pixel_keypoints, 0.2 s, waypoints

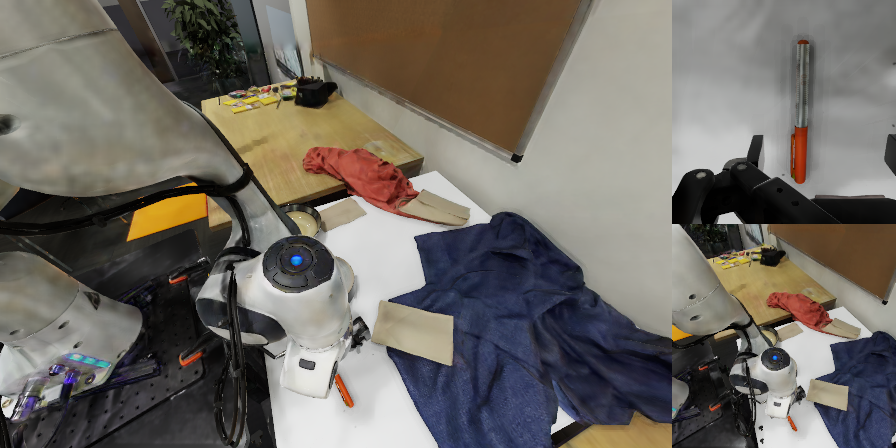R 2 274 496, 12 69 71, 86 -43 27, 87. Camera 603, -10 -70 -71

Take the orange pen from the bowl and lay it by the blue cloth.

R483658419464722428518671439
